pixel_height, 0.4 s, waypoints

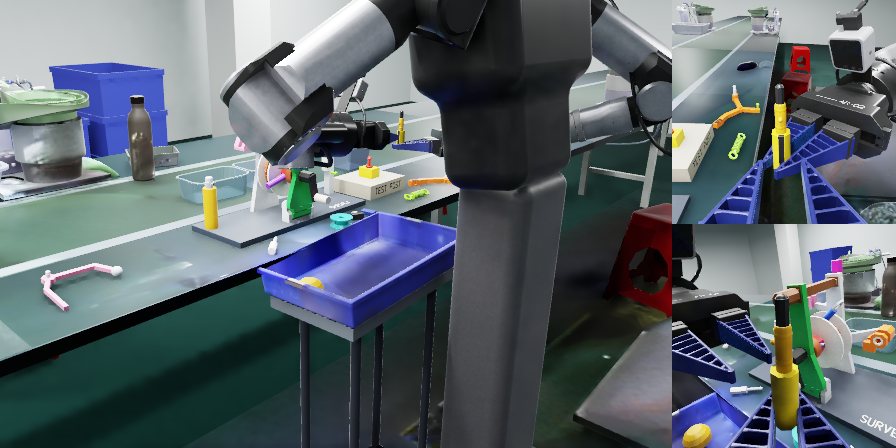R 133 284 1332, -100 -2 -4, -4 12 99, 16. L 115 258 1306, 67 11 73, 74 -7 -67, 31. Camera 473, 0 33 94, 100 -1 0

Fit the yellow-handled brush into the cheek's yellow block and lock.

R397145189500500500484 L385136217500500500501
